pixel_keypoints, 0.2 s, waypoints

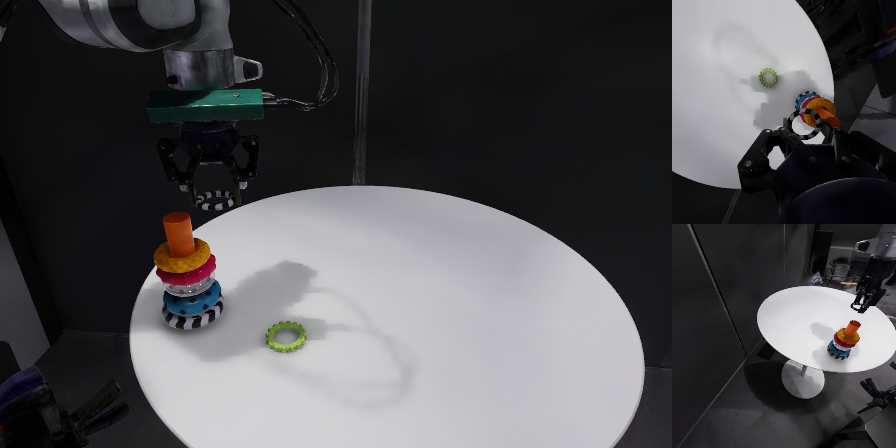R -183 -36 685, -2 89 45, -98 7 -17, 60. Camera 520, 1 -88 -48

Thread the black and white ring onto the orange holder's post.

R328352498356465496329469506
